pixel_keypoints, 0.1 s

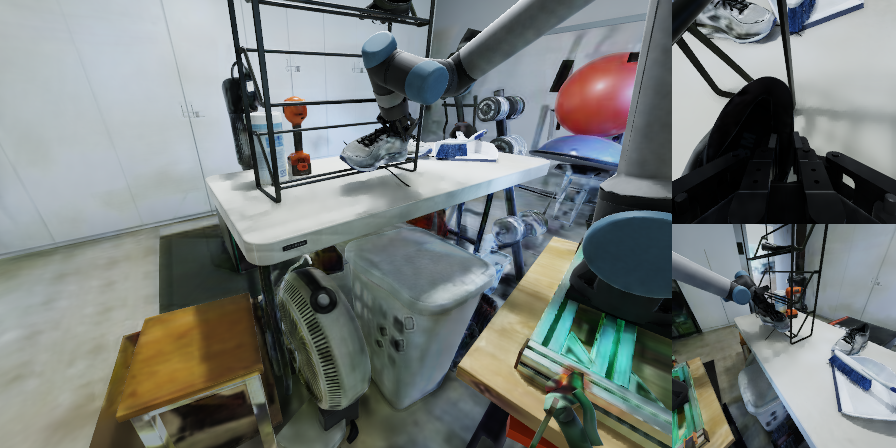R 201 -268 822, 38 38 84, 78 36 -52, 11. Camera 260, -2 -90 -43

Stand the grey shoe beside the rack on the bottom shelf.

R552330521559371514564373521
